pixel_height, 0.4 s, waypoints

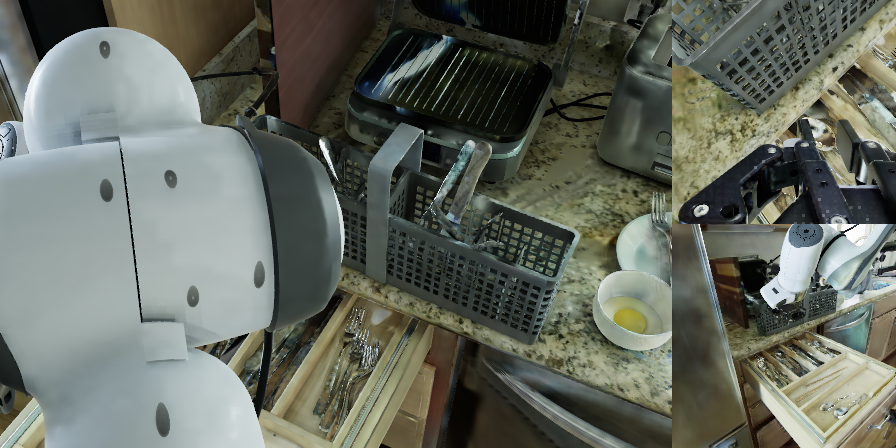R -162 769 704, 49 75 44, 35 29 -89, 24. Camera 871, 0 74 68, 100 0 0

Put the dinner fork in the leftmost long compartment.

R235149203537560516501
